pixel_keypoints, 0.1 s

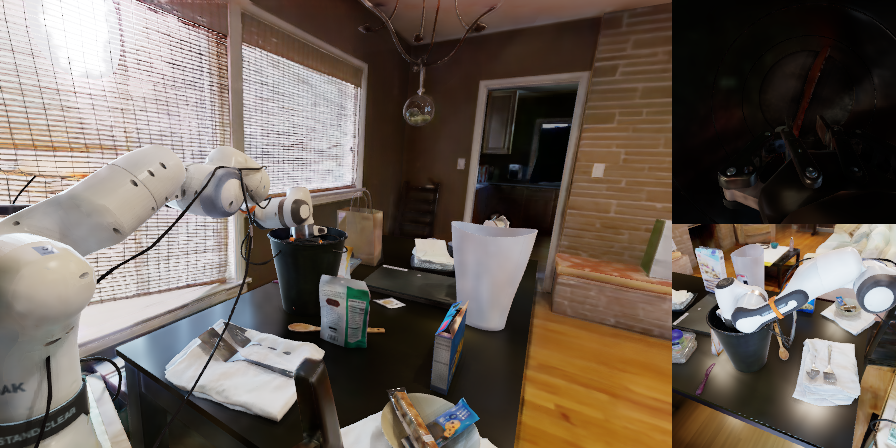R -99 216 1190, 11 99 13, -99 9 14, 38. Camera 534, 3 -98 -20

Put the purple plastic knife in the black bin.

R469527493479575494466576493
